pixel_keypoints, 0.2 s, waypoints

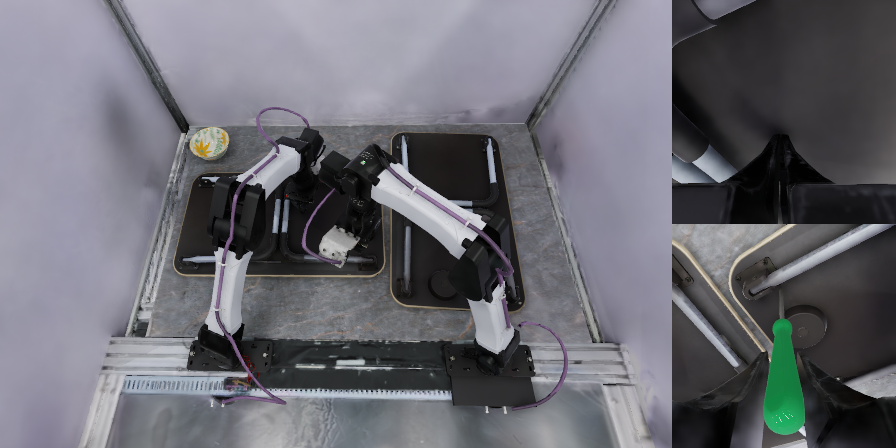R 54 24 856, -10 63 77, -87 -43 24, 21. L -95 -47 1075, 6 39 92, 93 32 -19, 0. Camera 944, -3 -47 -88

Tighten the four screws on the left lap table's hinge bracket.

R531466512527520512519515507 L462454523472485520466482520
